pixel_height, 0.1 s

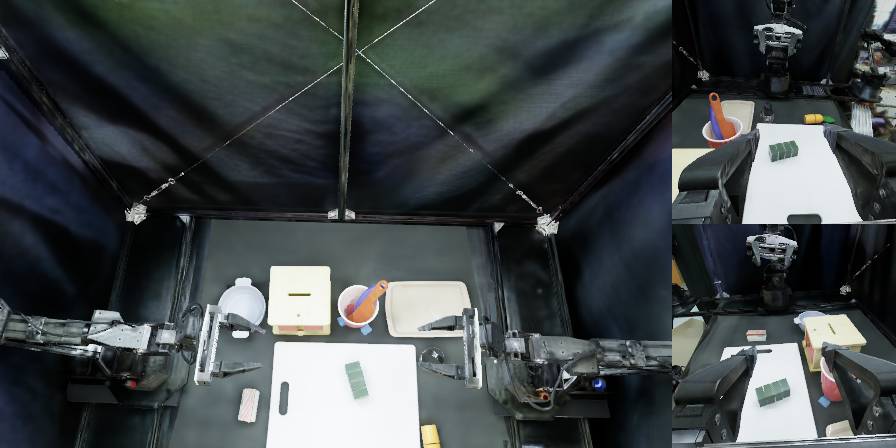R 187 965 190, -99 14 6, 6 1 100, 60. L -140 963 187, 99 9 -5, -3 -13 -99, 61. Camera 1254, 1 90 43, 100 -1 0

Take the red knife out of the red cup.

R419331291493512484494 L270355280489500517500
